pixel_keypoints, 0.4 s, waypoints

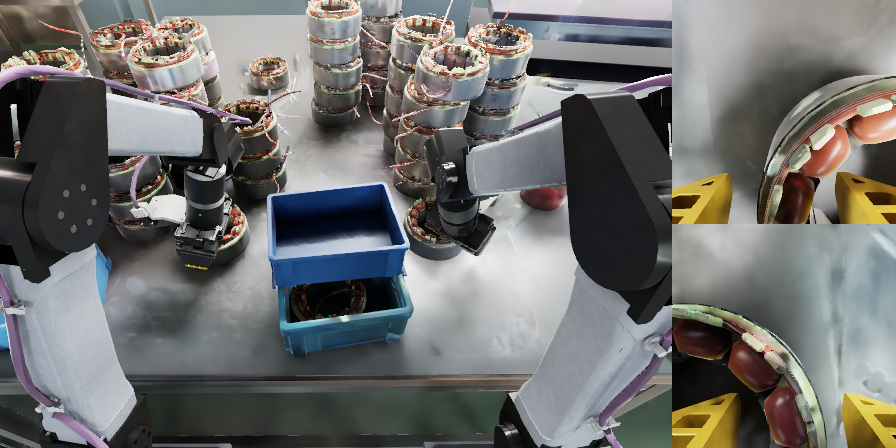R 229 19 683, 33 32 89, 74 50 -45, 47. L -235 44 662, -26 66 70, 5 -72 69, 49. Camera 556, -1 -68 -74

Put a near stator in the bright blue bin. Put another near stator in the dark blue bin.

R620481504619512487629520518 L371465503373530479370542530
